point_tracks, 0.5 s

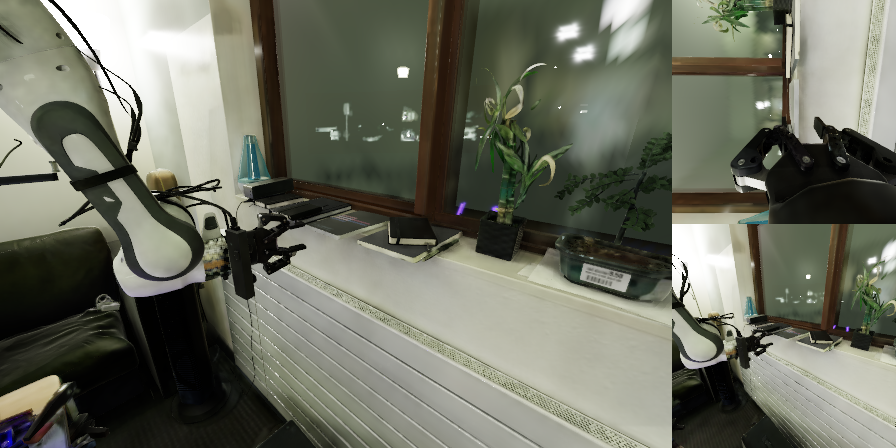R -82 27 668, 84 -20 50, 3 95 32, 51. Camera 245, -2 -95 -32
0: (249.7, 247.9, 0.607)
1: (299.7, 221.2, 0.656)
2: (301.8, 249.7, 0.679)

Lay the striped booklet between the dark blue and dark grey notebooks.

0: (249.1, 248.2, 0.606)
1: (299.5, 221.5, 0.654)
2: (301.4, 250.3, 0.678)
